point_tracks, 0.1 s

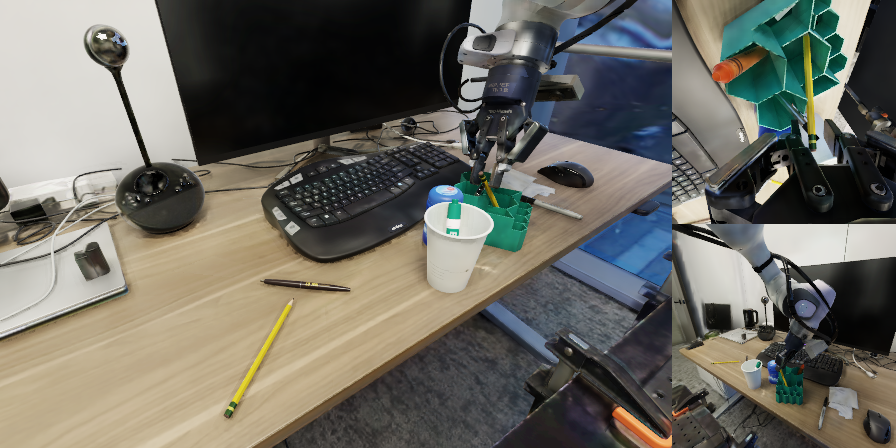R 236 -71 567, -20 97 15, 56 24 -79, 30. Camera 370, -4 -84 -54
0: (507.0, 101.2, 0.548)
1: (472.4, 176.6, 0.586)
2: (500.7, 181.2, 0.547)

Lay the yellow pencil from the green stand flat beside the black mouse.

0: (508.0, 99.9, 0.544)
1: (472.8, 175.8, 0.583)
2: (500.7, 180.5, 0.544)
